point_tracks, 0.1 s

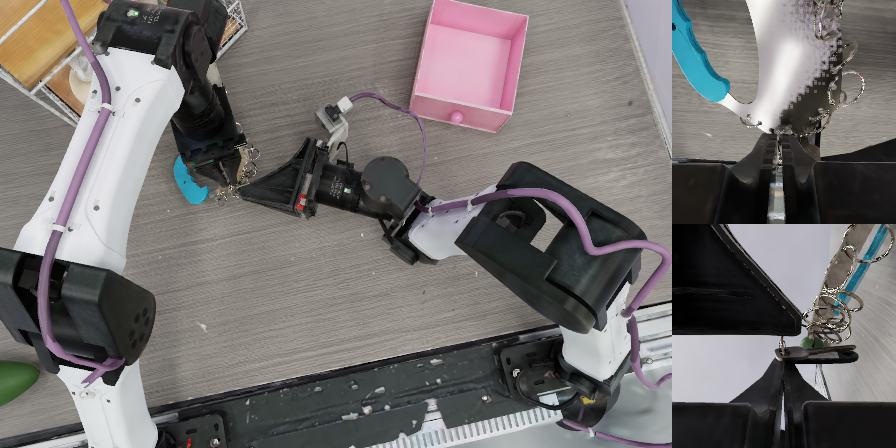R -115 -46 652, -96 -26 6, 2 17 98, 3. L -151 -71 656, 2 27 96, 95 -32 7, 2. Camera 745, 1 -17 -99
0: (336.7, 213.3, 0.645)
1: (250.2, 188.6, 0.641)
2: (253.3, 192.6, 0.663)
10: (200.8, 133.2, 0.540)
11: (233.9, 169.9, 0.657)
12: (218.3, 175.0, 0.655)

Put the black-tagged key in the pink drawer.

0: (335.4, 214.9, 0.647)
1: (248.2, 194.9, 0.644)
2: (251.0, 198.4, 0.664)
10: (216.2, 135.5, 0.543)
11: (243.4, 174.0, 0.659)
12: (228.8, 175.7, 0.658)
